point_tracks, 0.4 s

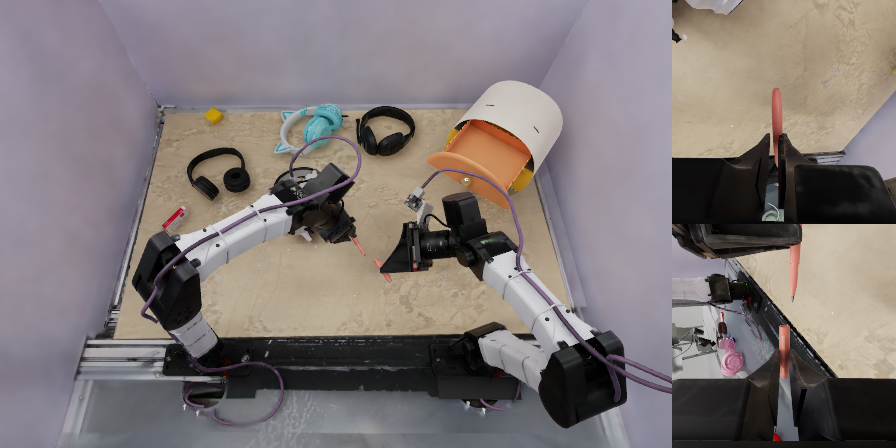R 109 91 876, -85 12 51, 52 9 85, 9. L 31 20 934, 33 11 94, 77 -60 -20, 9. Camera 984, -1 -46 -89
0: (441.7, 262.4, 0.815)
1: (383.8, 266.2, 0.864)
2: (389.4, 266.3, 0.889)
10: (331.7, 227.6, 0.822)
11: (354.3, 229.1, 0.931)
12: (344.5, 236.6, 0.937)

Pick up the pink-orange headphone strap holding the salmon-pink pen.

0: (437.8, 258.3, 0.819)
1: (381.5, 261.1, 0.874)
2: (385.6, 261.2, 0.890)
10: (332.8, 224.8, 0.811)
11: (354.0, 224.4, 0.922)
12: (347.3, 229.9, 0.927)
